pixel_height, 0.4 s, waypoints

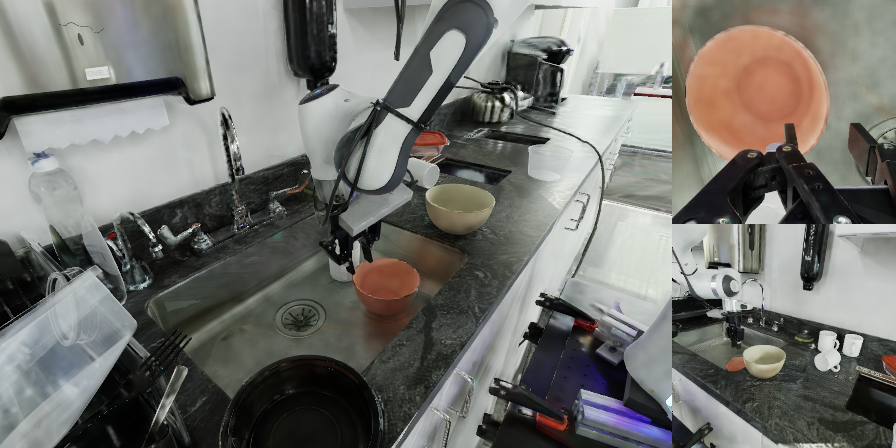R 35 429 602, 18 98 8, -80 19 -57, 42. Camera 570, -1 49 87, 100 3 0

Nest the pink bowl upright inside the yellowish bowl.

R362264143505503501501
